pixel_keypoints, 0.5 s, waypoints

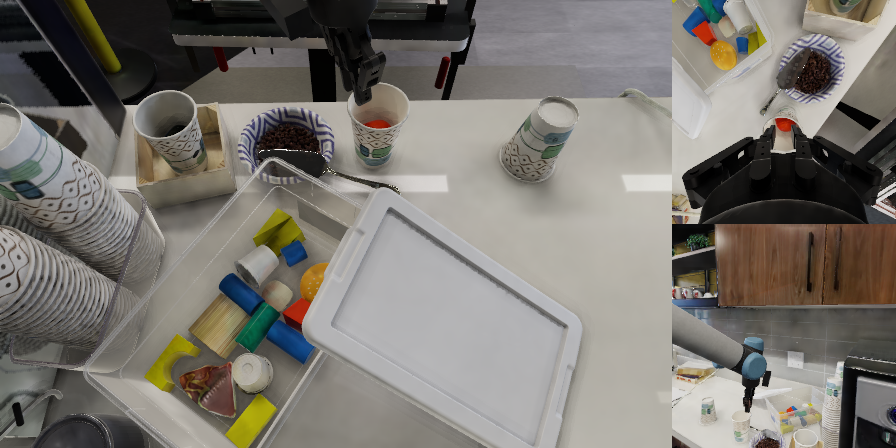R 26 -181 557, 17 49 85, -45 -73 51, 26. Camera 579, -1 -45 -89

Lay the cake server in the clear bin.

R419175553460326503472294507
